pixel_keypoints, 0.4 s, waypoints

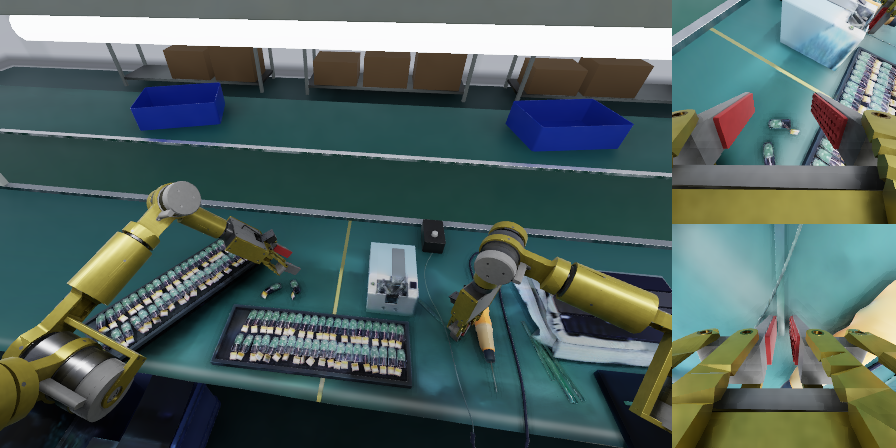R 314 278 820, 0 73 68, 83 -39 41, 14. L -121 102 865, 64 41 65, 40 55 -73, 63. Base. Camera 781, -1 -73 -68

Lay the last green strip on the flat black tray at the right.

R635623501615667501628656501 L421532500460573497451541504 B500500499
